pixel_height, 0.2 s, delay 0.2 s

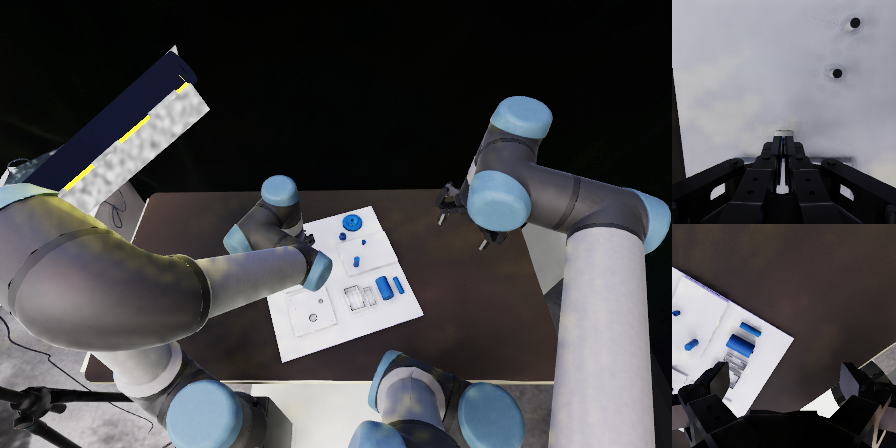R 251 625 414, -3 100 -1, 76 1 -66, 85. L -126 880 502, 0 100 0, 95 0 31, 3. Camera 934, -1 82 57, 100 1 0

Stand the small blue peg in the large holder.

R462233309 L294255069500500500497
